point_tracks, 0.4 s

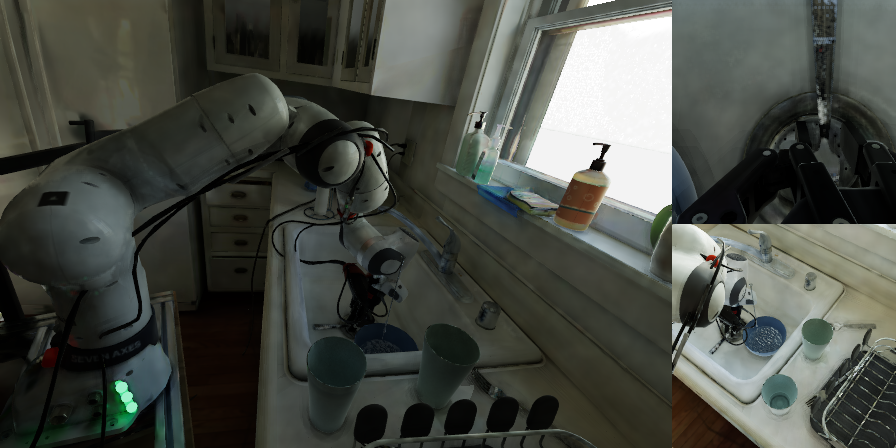R 48 314 934, -45 83 32, -21 -45 87, 29. Camera 490, 12 -90 -42
0: (370.1, 295.4, 0.896)
1: (353.5, 330.5, 0.913)
2: (349.5, 318.8, 0.956)

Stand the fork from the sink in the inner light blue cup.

0: (369.6, 295.3, 0.894)
1: (351.8, 326.9, 0.924)
2: (350.2, 322.2, 0.941)
